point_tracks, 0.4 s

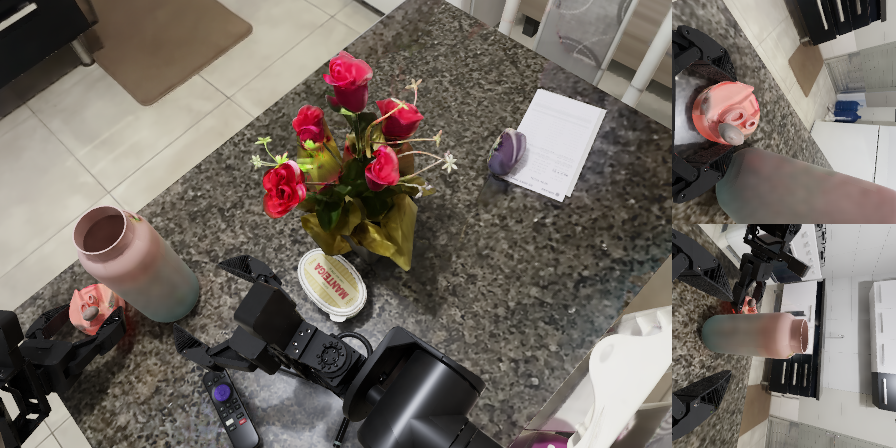R -190 93 706, -79 -28 54, 51 -78 35, 92. L -395 137 873, 15 -48 86, 99 4 -15, 79. Camera 810, -11 -47 -88
0: (258.1, 327.0, 0.641)
1: (168.8, 328.2, 0.686)
2: (219.2, 259.5, 0.725)
10: (54.4, 356.6, 0.769)
11: (126.4, 308.1, 0.865)
12: (71.6, 304.1, 0.880)

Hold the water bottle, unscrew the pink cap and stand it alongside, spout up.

0: (258.1, 327.0, 0.641)
1: (168.6, 328.4, 0.686)
2: (219.4, 259.2, 0.725)
10: (59.0, 358.9, 0.777)
11: (118.6, 309.9, 0.876)
12: (86.9, 307.6, 0.885)
